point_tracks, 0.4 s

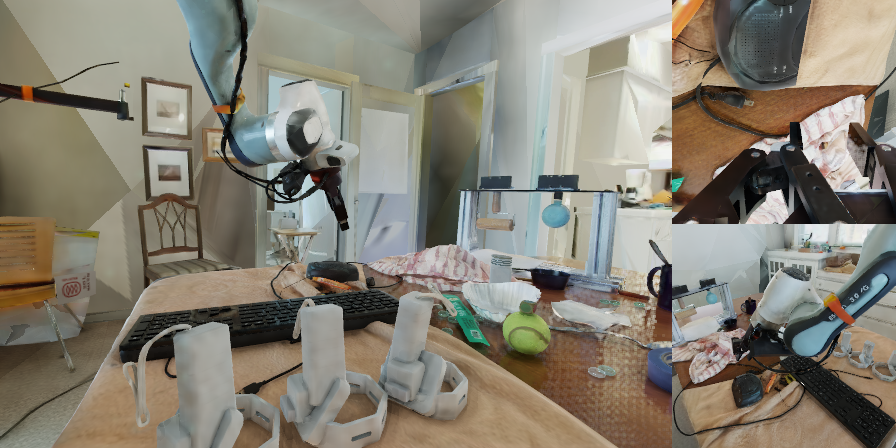R 16 -5 840, 28 81 51, -20 -47 86, 35. Camera 233, 3 -100 -9
0: (328.7, 180.5, 0.778)
1: (344.7, 227.4, 0.816)
2: (340.1, 217.2, 0.863)

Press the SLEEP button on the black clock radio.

0: (318.5, 168.7, 0.745)
1: (337.2, 223.4, 0.757)
2: (329.4, 205.6, 0.848)
